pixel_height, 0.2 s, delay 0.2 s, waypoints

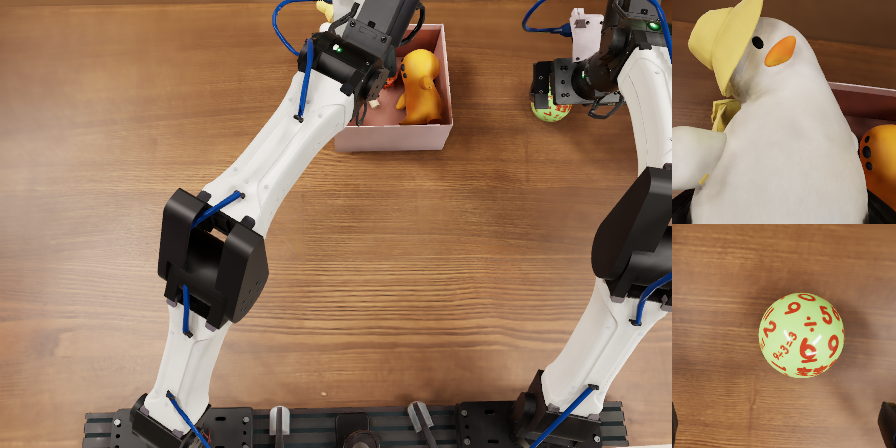R 361 775 464, -1 94 33, 100 -1 5, 94. L 25 698 493, -5 72 69, 99 -5 12, 64. Camera 893, 0 95 30, 100 0 0

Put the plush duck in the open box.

R564091119502499501501 L366052178497506501459
